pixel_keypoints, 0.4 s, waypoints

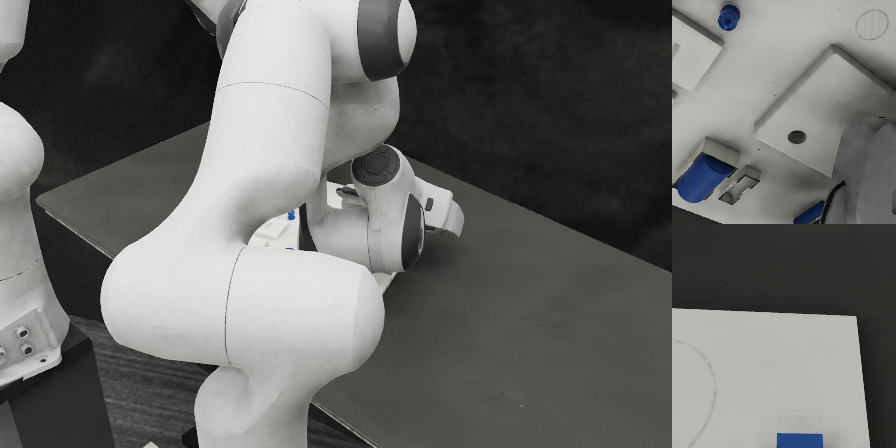R 122 -2 1440, 24 29 93, 93 21 -30, 11. L -38 -164 1391, 15 99 -9, 97 -13 19, 25. Camera 840, 0 -82 -57

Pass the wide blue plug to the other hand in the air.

R551417475555453477567455480 L467246500492349500463354499
